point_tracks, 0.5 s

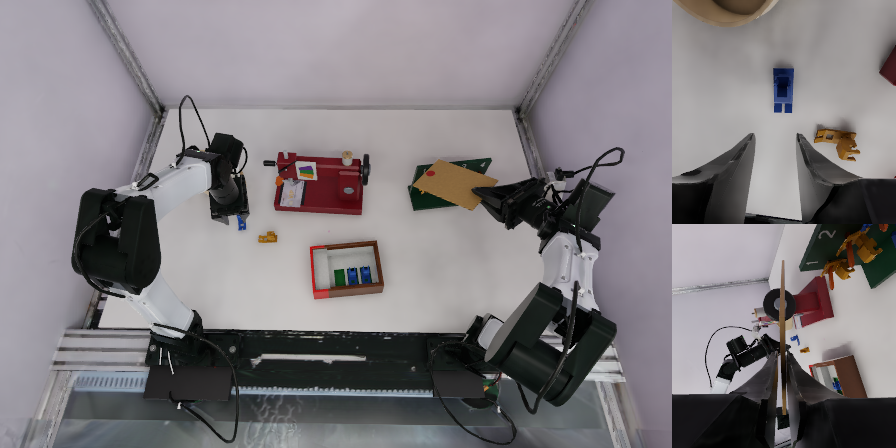R 310 -65 788, -49 -56 67, 24 65 72, 3. L -255 -19 936, -8 23 97, 98 -14 11, 33. Camera 874, -1 -48 -88
0: (530.6, 225.0, 0.708)
1: (483.1, 189.1, 0.779)
2: (482.6, 196.9, 0.796)
10: (224.3, 202.6, 0.820)
11: (245.1, 215.1, 0.939)
12: (223.7, 218.0, 0.933)

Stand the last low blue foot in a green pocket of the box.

0: (530.4, 225.1, 0.708)
1: (483.0, 189.8, 0.781)
2: (482.6, 196.5, 0.795)
10: (224.8, 194.7, 0.836)
11: (246.8, 205.9, 0.956)
12: (225.8, 209.2, 0.952)
